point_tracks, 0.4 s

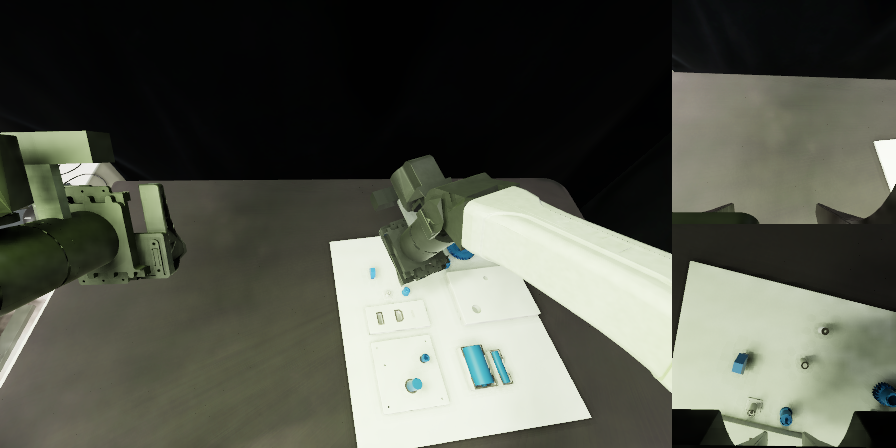R 139 104 531, -9 35 93, 93 -29 20, 30. L -242 36 374, -3 -24 97, 100 -3 2, 72. Camera 564, 0 -56 -83
0: (436.8, 265.8, 0.420)
1: (398.2, 284.2, 0.526)
2: (421.6, 275.3, 0.536)
10: (72.6, 295.7, 0.258)
11: (187.4, 250.4, 0.375)
12: (116.4, 252.6, 0.373)

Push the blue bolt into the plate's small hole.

0: (432.3, 273.8, 0.441)
1: (396.7, 291.9, 0.547)
2: (419.3, 283.0, 0.557)
